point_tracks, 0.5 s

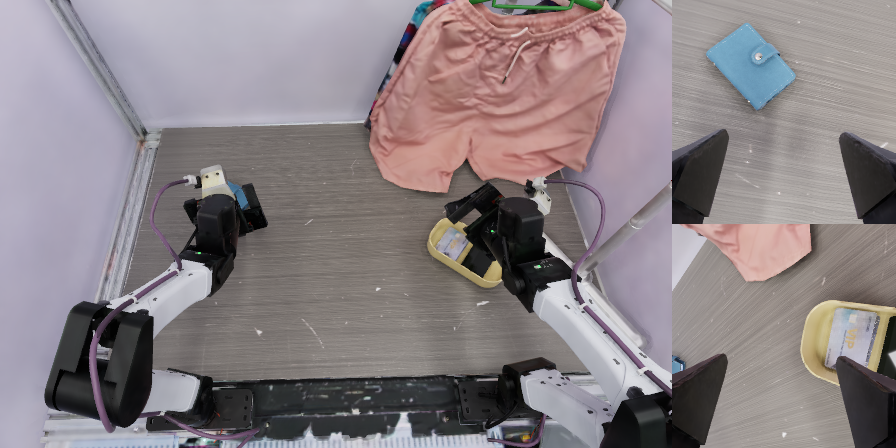R 269 -10 857, -3 -49 87, 73 58 35, 90. L -224 -28 924, -13 -56 82, 97 -26 -3, 90. Camera 904, -1 -49 -87
0: (486.0, 250.7, 0.753)
1: (449.2, 203.0, 0.838)
2: (482.3, 234.3, 0.877)
10: (230.9, 243.5, 0.826)
11: (259.1, 205.0, 0.923)
12: (211.7, 217.8, 0.926)

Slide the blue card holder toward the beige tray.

10: (261.7, 223.1, 0.889)
11: (258.9, 188.6, 0.989)
12: (220.3, 215.7, 0.961)
